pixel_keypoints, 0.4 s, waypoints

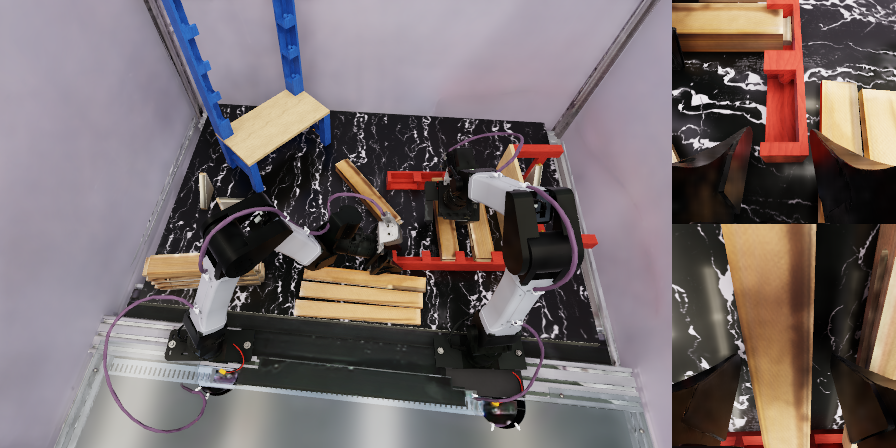R 296 -12 1026, 3 16 99, 100 3 -4, 81. L 156 86 953, 96 17 24, -3 86 -51, 50. Camera 899, -1 -51 -86

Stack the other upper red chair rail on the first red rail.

R621481497590492497624493499 L517540500562571498561530502
